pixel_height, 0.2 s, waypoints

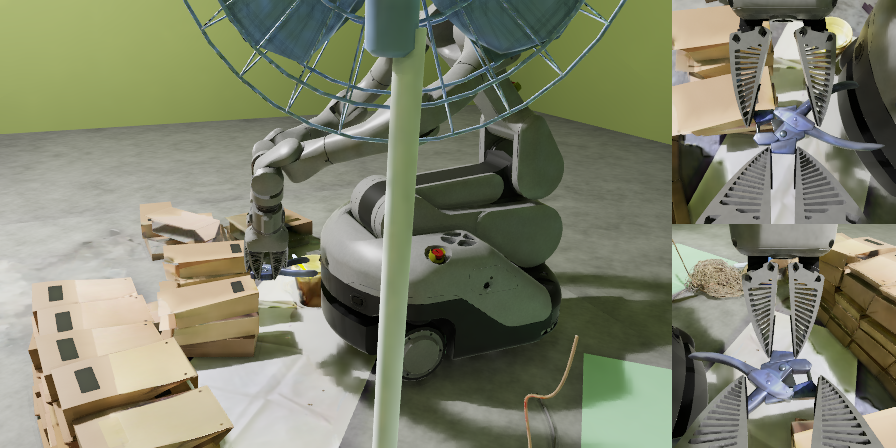R -185 655 1471, 6 73 -69, -99 -4 -13, 89. L -178 652 1414, -8 91 40, 99 4 12, 30. Camera 936, 0 34 94, 100 0 0

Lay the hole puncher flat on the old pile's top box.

R266266281500500500492 L267274284500500500490
